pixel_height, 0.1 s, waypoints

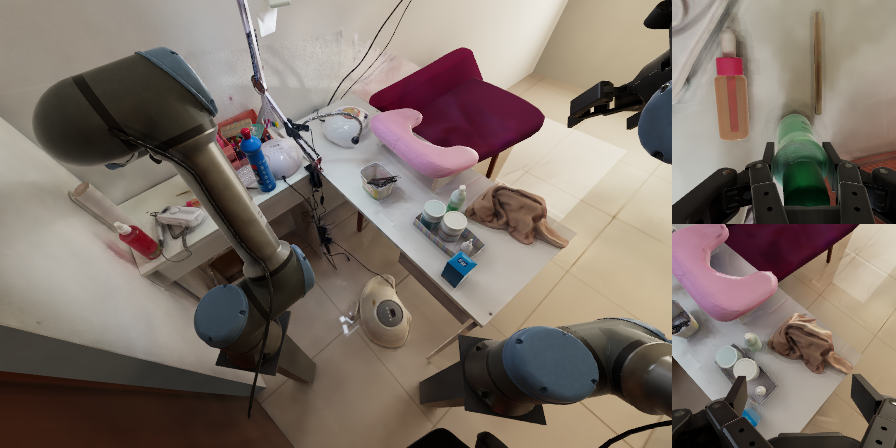R 444 329 423, 8 87 48, 99 0 -16, 87. L -576 694 737, 0 100 0, -40 -1 92, 43. Camera 763, -7 82 57, 100 8 0

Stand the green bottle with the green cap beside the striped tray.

R598124434500500500501 L200176074500501500460
